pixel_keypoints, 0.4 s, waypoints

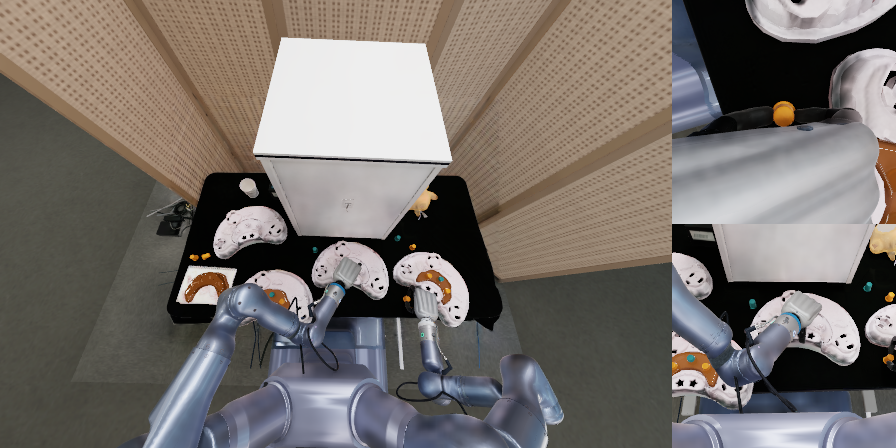R 292 305 812, -34 25 91, 30 -88 36, 17, tips 6 102 105, -7 121 136, -14 88 86, -30 82 72, -47 87 67. L 60 215 808, 15 50 85, 42 -82 40, 72, tips -14 94 130, -8 152 141, 8 84 88, 24 83 75, 41 91 65. Camera 901, 2 -37 -93

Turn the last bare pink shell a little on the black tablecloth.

R567583490548590491548583484i500500500 L474539496487539500479575488t500501499
